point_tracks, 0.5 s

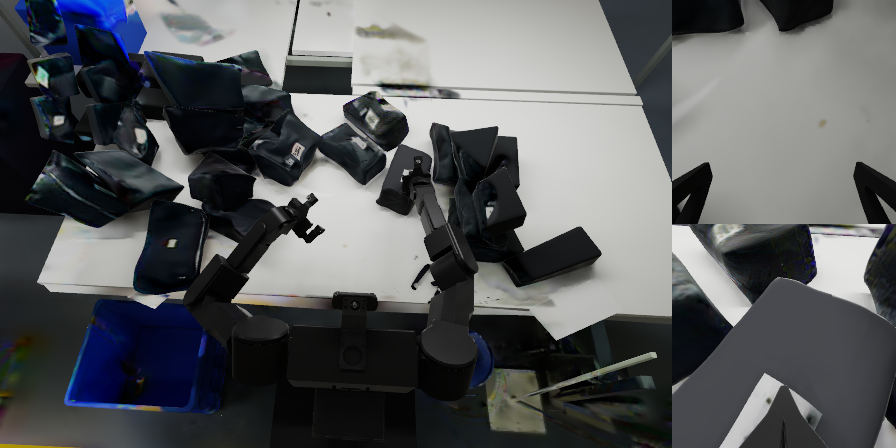R 282 -195 1501, -10 -53 84, 99 -9 6, 0. L -76 -12 1312, 55 -1 84, 60 71 -38, 99. Camera 1331, -1 -47 -88
0: (418.9, 187.0, 1.401)
1: (407.6, 172.8, 1.501)
2: (412.8, 172.4, 1.502)
10: (289.7, 220.2, 1.212)
11: (323.5, 233.0, 1.289)
12: (303.0, 207.9, 1.335)

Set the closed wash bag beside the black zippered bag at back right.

0: (418.5, 183.8, 1.380)
1: (408.0, 171.1, 1.484)
2: (413.3, 170.7, 1.485)
10: (289.5, 220.0, 1.210)
11: (323.4, 232.9, 1.288)
12: (302.6, 207.5, 1.334)
